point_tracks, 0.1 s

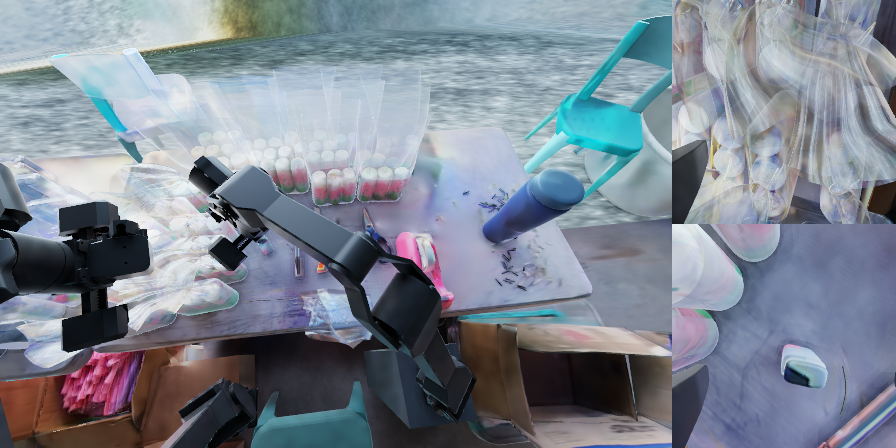R -178 26 579, -23 28 93, 61 -71 36, 86. L -328 80 404, -10 26 96, 27 94 -22, 86. Camera 635, 0 -45 -89
0: (253.2, 219.8, 0.467)
1: (239.7, 253.0, 0.560)
2: (273.4, 218.9, 0.599)
10: (55.8, 267.9, 0.289)
11: (130.8, 308.9, 0.393)
12: (125.0, 242.8, 0.416)

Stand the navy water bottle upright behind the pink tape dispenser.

0: (255.4, 218.3, 0.468)
1: (241.4, 251.0, 0.562)
2: (275.3, 217.3, 0.599)
10: (55.8, 267.7, 0.289)
11: (130.8, 308.8, 0.393)
12: (125.0, 242.7, 0.416)
